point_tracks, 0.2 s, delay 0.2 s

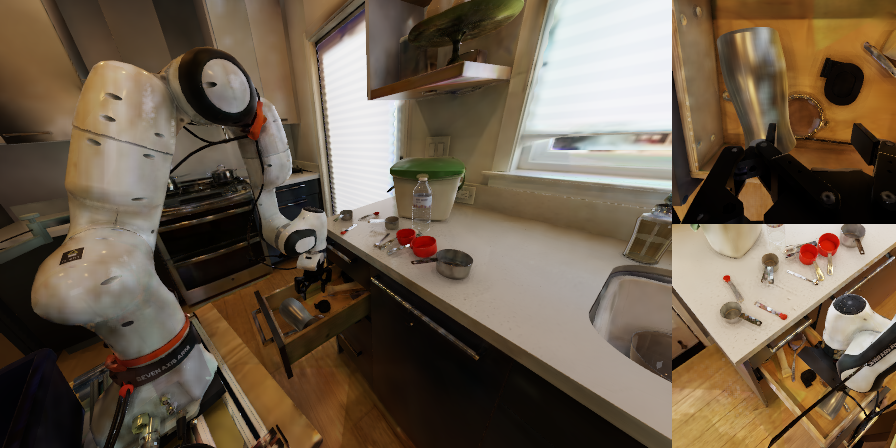R -86 269 796, -6 91 41, 84 -18 52, 76. Camera 379, -9 -91 -40
0: (313.9, 268.5, 0.748)
1: (301.9, 299.1, 0.772)
2: (324.4, 290.2, 0.821)

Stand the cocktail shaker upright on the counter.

0: (314.0, 275.9, 0.725)
1: (298.2, 307.1, 0.741)
2: (320.1, 297.9, 0.802)
